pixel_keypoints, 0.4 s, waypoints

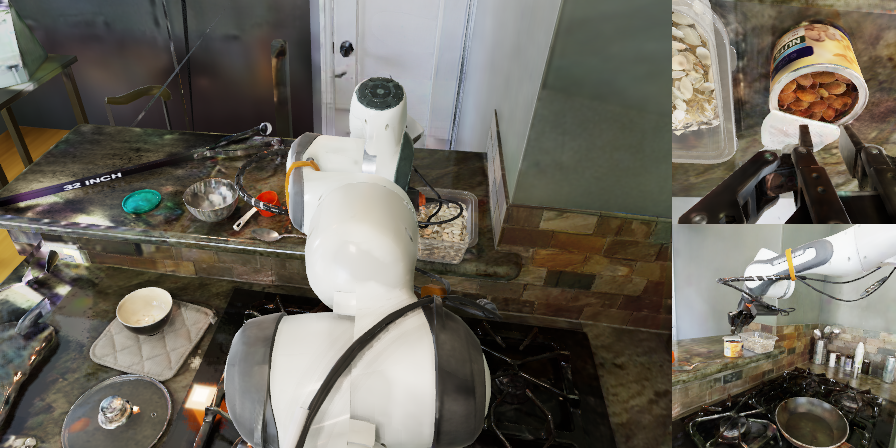R 75 -56 1051, 4 37 93, -100 -5 7, 26. Camera 882, 0 -79 -61

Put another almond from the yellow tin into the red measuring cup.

R555427513549469514531476500
